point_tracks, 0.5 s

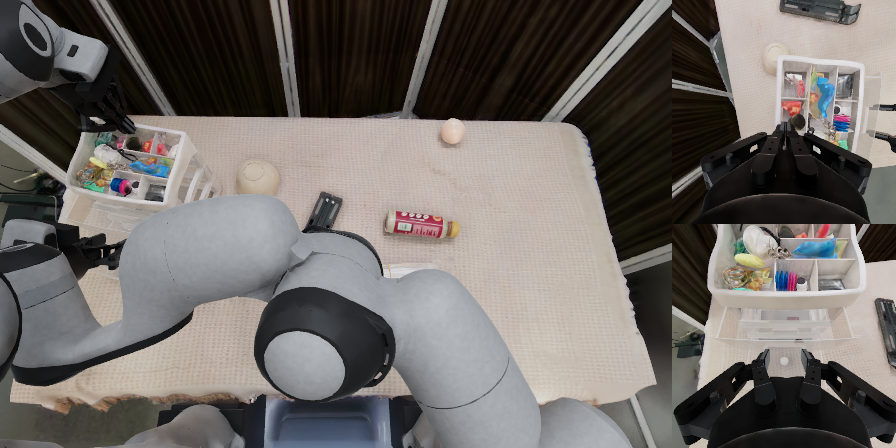R -446 37 721, 11 -25 96, 98 17 -7, 49. L -413 -193 708, 14 35 93, -17 93 -32, 1. Camera 843, 0 -37 -93
0: (61.3, 264.2, 0.605)
1: (95.8, 239.6, 0.723)
2: (128.5, 245.6, 0.718)
10: (75.9, 81.9, 0.597)
11: (123.2, 130.2, 0.705)
12: (127.1, 120.9, 0.712)

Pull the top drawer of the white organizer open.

0: (62.9, 266.3, 0.609)
1: (97.1, 241.5, 0.727)
2: (129.6, 247.6, 0.722)
10: (87.4, 95.5, 0.623)
11: (131.1, 141.4, 0.729)
12: (134.9, 133.2, 0.736)
